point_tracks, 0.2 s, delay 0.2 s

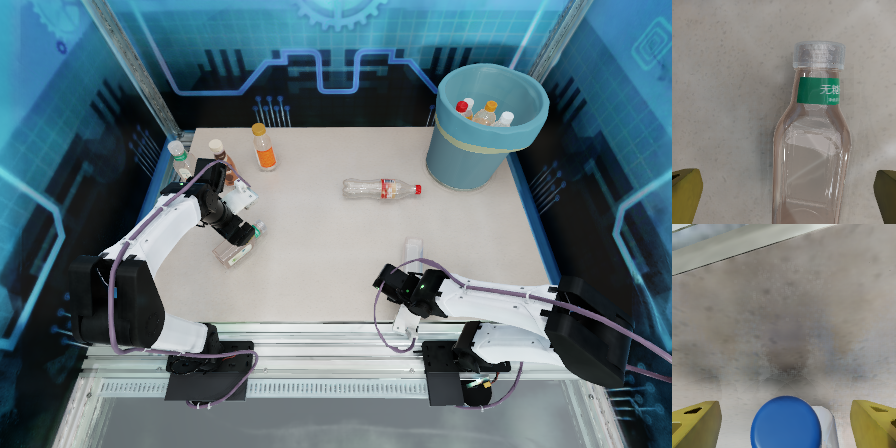R 196 178 852, 13 10 99, -96 -24 15, 62. L -272 3 858, 3 23 97, 77 61 -16, 85. Camera 852, -1 -50 -86
0: (416.1, 297.6, 0.733)
1: (426.4, 296.3, 0.846)
2: (395.5, 287.8, 0.858)
10: (215.0, 213.4, 0.741)
11: (247.2, 237.4, 0.849)
12: (218.6, 213.1, 0.866)

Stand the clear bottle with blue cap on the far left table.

0: (416.1, 297.6, 0.733)
1: (426.6, 296.3, 0.846)
2: (395.4, 287.8, 0.858)
10: (214.5, 215.3, 0.740)
11: (246.1, 240.4, 0.847)
12: (217.5, 216.0, 0.865)
